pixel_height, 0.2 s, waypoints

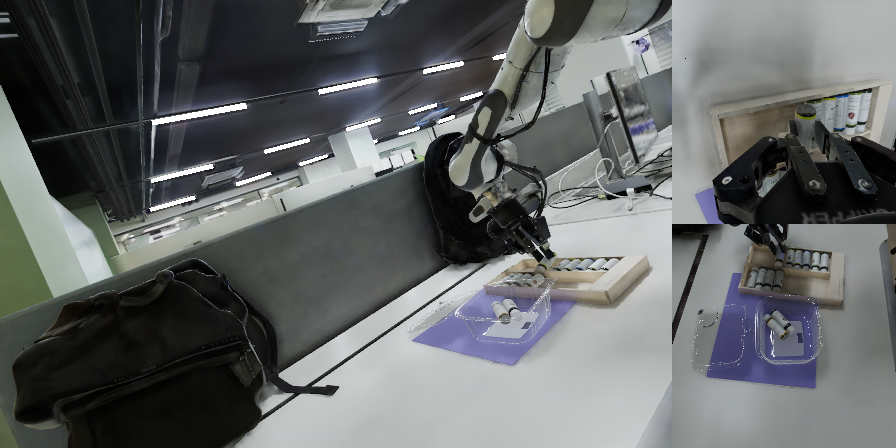R 450 316 871, 16 91 -39, 38 -42 -82, 22. Camera 362, -2 5 100, 93 37 0

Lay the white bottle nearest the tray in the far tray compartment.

R544258041499501504478
